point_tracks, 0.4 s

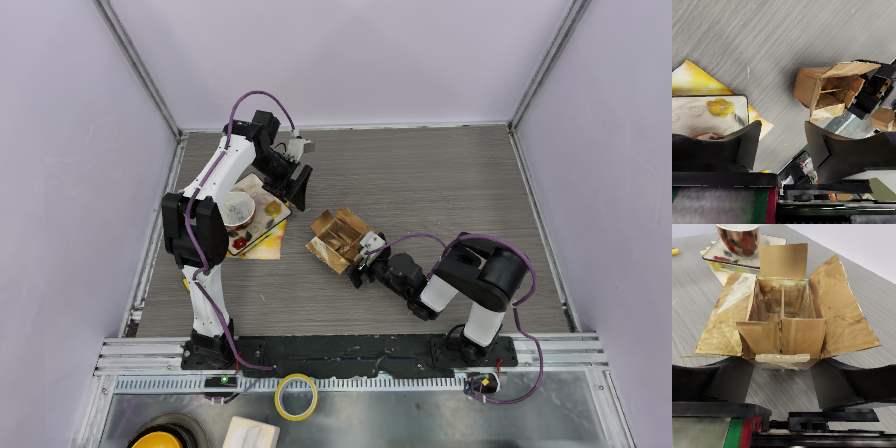R 51 85 989, -70 -46 55, 67 -70 26, 81. L -111 -62 965, 53 40 75, 68 32 -66, 70. Camera 944, -3 -50 -86
0: (389.7, 279.7, 0.923)
1: (342.7, 269.1, 0.976)
2: (367.1, 242.2, 1.002)
10: (262.8, 177.7, 0.875)
11: (304.4, 205.2, 0.935)
12: (283.6, 195.7, 0.994)

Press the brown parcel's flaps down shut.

0: (389.7, 279.7, 0.923)
1: (347.8, 263.6, 0.981)
2: (362.3, 247.5, 0.997)
10: (265.7, 179.5, 0.877)
11: (302.1, 204.4, 0.951)
12: (290.4, 199.1, 0.984)
